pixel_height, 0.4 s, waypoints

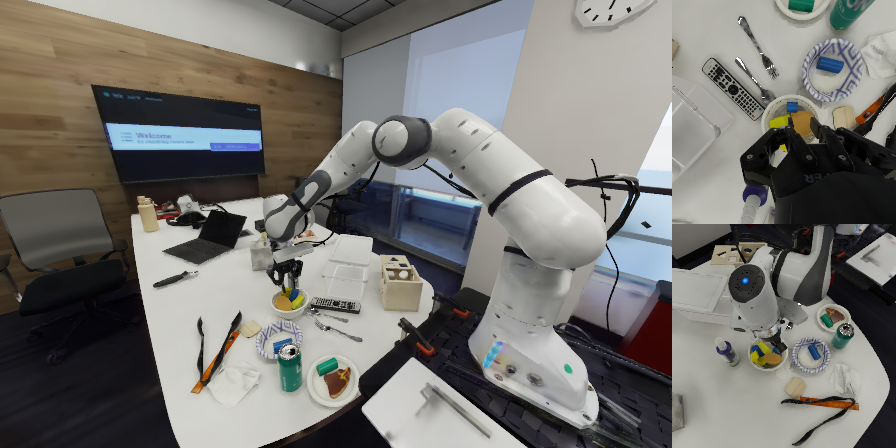R -165 516 725, 13 99 -10, -81 5 -59, 38. Camera 650, 1 34 94, 100 -2 0

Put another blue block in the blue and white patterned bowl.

R289288125503500500501
